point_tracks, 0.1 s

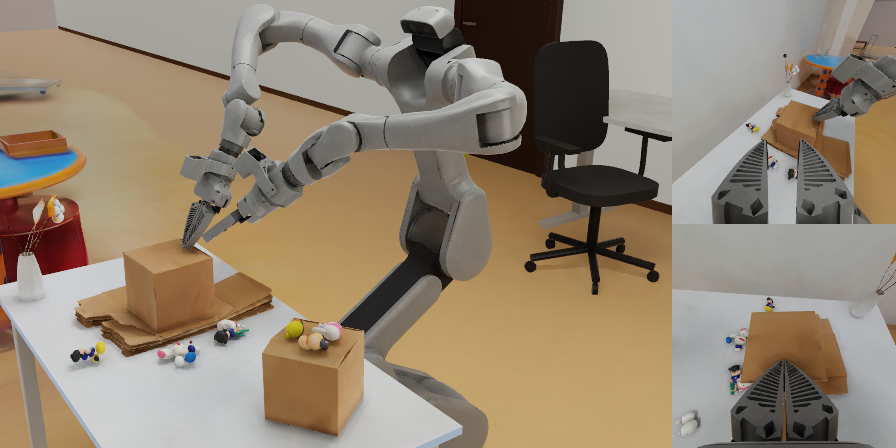R -359 47 1915, -41 91 2, -63 -30 72, 0. L -256 15 1701, -70 46 54, 42 -35 84, 56. Base. Camera 897, 0 -94 -34
0: (207.8, 198.3, 1.912)
1: (189.9, 244.9, 1.908)
2: (185.8, 242.2, 1.922)
10: (252.9, 204.2, 1.636)
11: (226.5, 224.6, 1.733)
12: (207.2, 237.1, 1.669)
base: (0.000, 0.000, 0.000)

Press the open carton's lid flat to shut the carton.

0: (207.8, 198.4, 1.913)
1: (189.9, 244.9, 1.909)
2: (185.8, 242.3, 1.923)
10: (252.9, 204.2, 1.636)
11: (226.5, 224.6, 1.734)
12: (207.0, 237.1, 1.669)
